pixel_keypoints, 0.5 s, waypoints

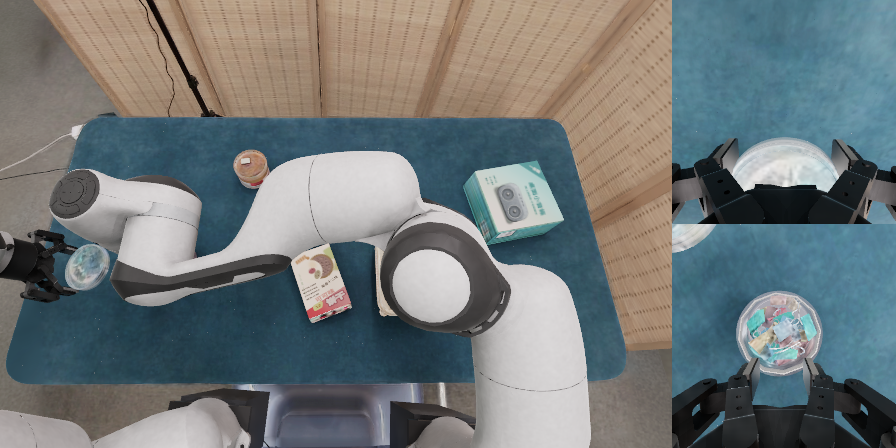R -361 65 769, -7 32 95, 43 -84 32, 40. L -579 105 792, 24 31 92, -19 -91 36, 80. Camera 855, 1 -37 -93

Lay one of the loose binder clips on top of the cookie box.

R300514511320561505336525508 L183553502240542500238601505
